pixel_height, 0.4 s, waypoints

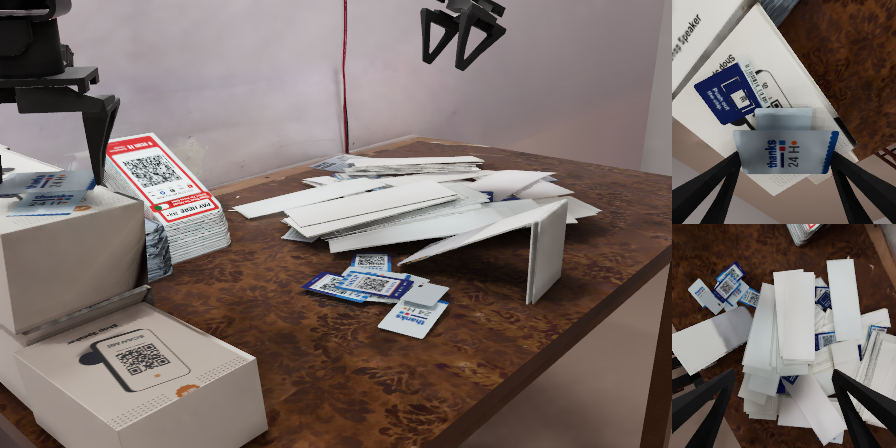R 158 97 1007, -38 91 -14, -33 0 94, 99. L -263 155 591, 0 100 4, 99 -1 12, 86. Camera 358, 0 33 94, 100 1 0

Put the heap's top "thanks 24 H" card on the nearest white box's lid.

R445058261500500500501 L045183195499500500490
